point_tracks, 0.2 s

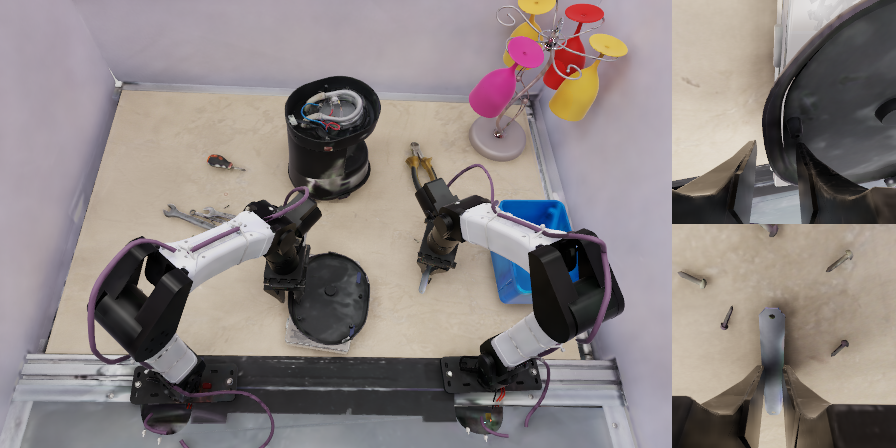R 208 97 1024, 1 31 95, 95 30 -11, 14. L -93 148 939, 10 49 86, 99 2 -13, 27. Camera 956, 5 -46 -88
0: (439.4, 253.7, 0.910)
1: (421.1, 264.7, 1.026)
2: (435.8, 269.4, 1.022)
10: (278.5, 272.4, 0.835)
11: (301.9, 296.2, 0.936)
12: (279.5, 295.2, 0.942)

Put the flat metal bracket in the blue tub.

0: (438.8, 250.1, 0.904)
1: (423.6, 263.0, 1.019)
2: (432.3, 265.7, 1.017)
10: (277.5, 268.4, 0.823)
11: (301.0, 292.0, 0.925)
12: (278.0, 291.0, 0.931)
